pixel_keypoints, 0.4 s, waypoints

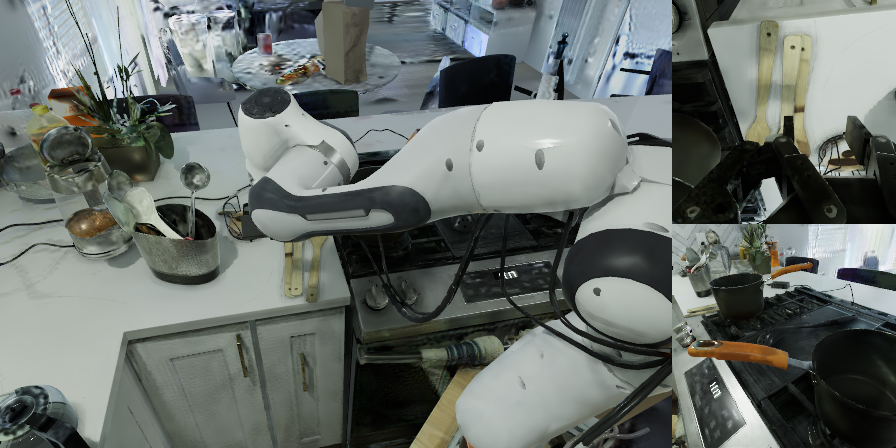R -105 17 870, -3 53 85, -100 6 -7, 42. Camera 758, 0 -78 -63

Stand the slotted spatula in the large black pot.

R448466499469514500436517501
